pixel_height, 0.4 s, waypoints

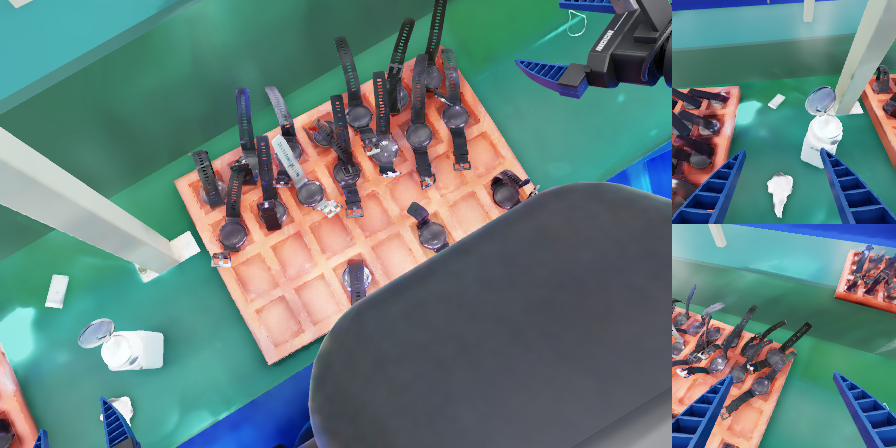R 275 659 402, -64 60 48, 60 1 80, 102. L -318 728 -84, -41 52 75, 88 0 48, 75. Camera 897, 0 97 22, 100 0 0

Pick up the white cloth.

L118408070461530483501
